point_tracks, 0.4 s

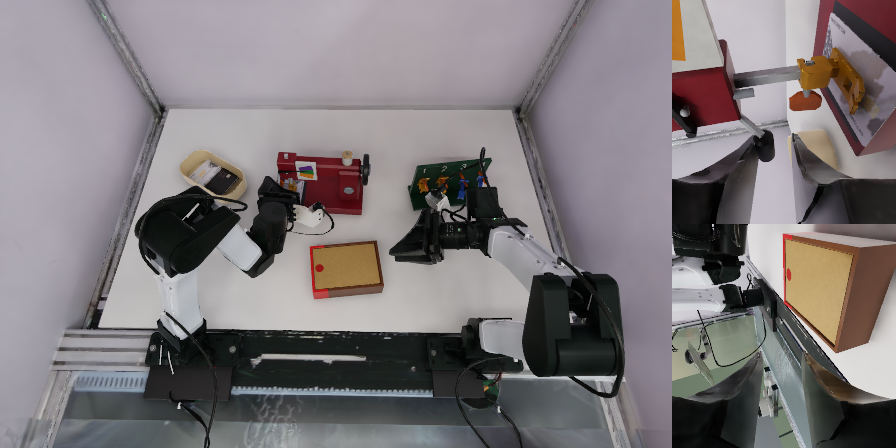R 139 59 807, -90 4 43, 40 41 82, 30. L -164 -98 951, 9 -76 65, -2 65 76, 25. Camera 874, -1 -48 -88
0: (458.0, 250.9, 0.756)
1: (397.1, 247.1, 0.787)
2: (403.1, 255.2, 0.828)
10: (261.3, 221.1, 0.873)
11: (272.4, 192.0, 0.968)
12: (270.5, 179.2, 0.934)

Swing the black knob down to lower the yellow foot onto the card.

0: (458.0, 250.9, 0.757)
1: (397.1, 247.1, 0.787)
2: (403.1, 255.2, 0.828)
10: (261.4, 220.4, 0.871)
11: (272.2, 190.0, 0.963)
12: (270.0, 177.6, 0.929)
